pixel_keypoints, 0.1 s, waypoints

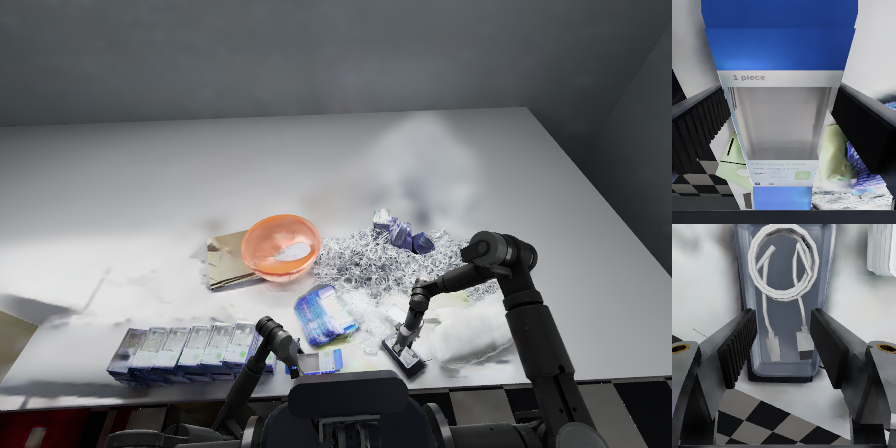R 246 458 1252, 1 67 74, 81 -44 39, 43. L -122 506 1233, 25 64 73, -9 -74 67, 69. Camera 1280, -1 -67 -74

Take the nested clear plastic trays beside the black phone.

R572665500560695498574678502 L455692502466694499467726505
